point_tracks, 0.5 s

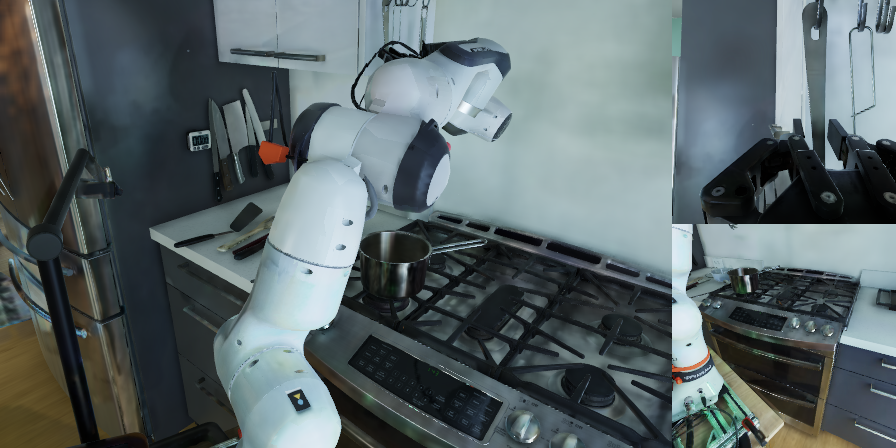R 123 -407 1127, -64 -61 47, 73 -28 62, 30. Camera 645, 0 -91 -41
0: (424.1, 77.2, 1.071)
1: (380.8, 54.3, 1.112)
2: (394.5, 53.0, 1.142)

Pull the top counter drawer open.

0: (430.0, 77.1, 1.065)
1: (384.8, 55.6, 1.105)
2: (398.2, 53.5, 1.136)
